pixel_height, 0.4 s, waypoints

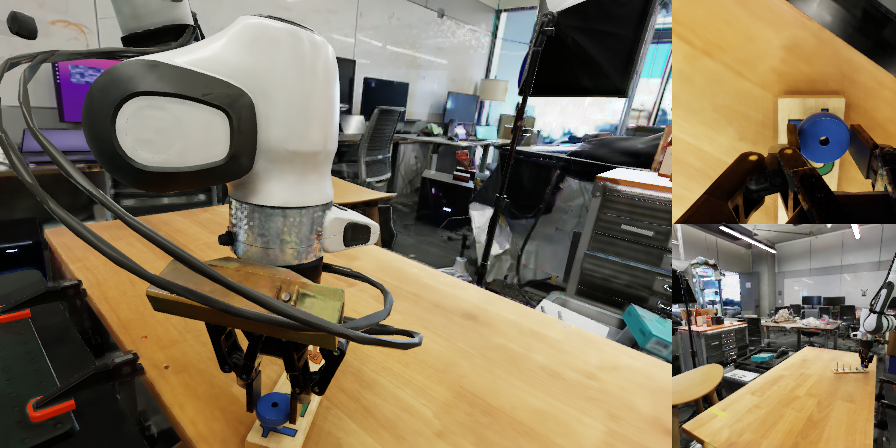R -38 297 320, 0 100 -1, -97 0 24, 38. Camera 340, 2 31 95, 100 -8 0

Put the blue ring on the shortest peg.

R278402044500500500483
